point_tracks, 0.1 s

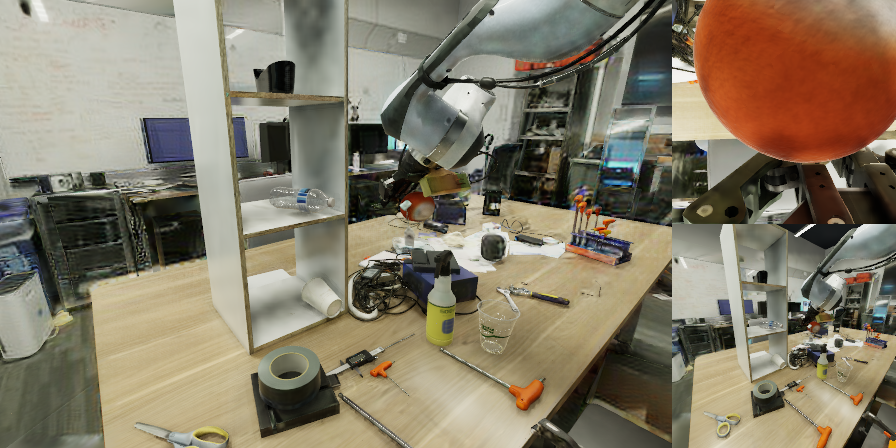R 132 -57 846, -37 57 73, -82 16 -54, 11. Camera 551, -1 -96 -29
0: (412.4, 169.7, 0.758)
1: (391.8, 201.2, 0.855)
2: (382.8, 202.7, 0.838)

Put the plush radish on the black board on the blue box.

0: (423.6, 183.3, 0.846)
1: (401.2, 210.3, 0.939)
2: (396.3, 211.3, 0.928)
